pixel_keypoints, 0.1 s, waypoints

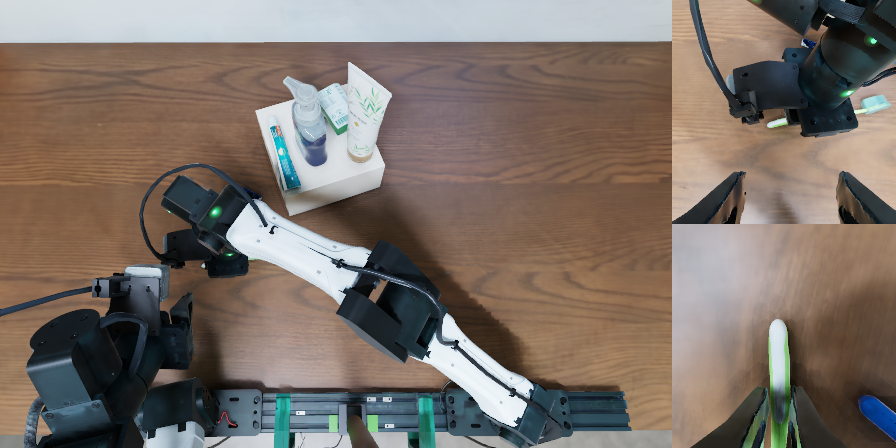R -209 66 789, -31 35 88, -17 -93 32, 9. L -221 104 575, 2 -45 89, 100 3 -1, 45. Camera 788, 0 -32 -95

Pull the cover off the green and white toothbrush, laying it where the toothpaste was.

R388513464384555471383539468 L297716501362617501310615501
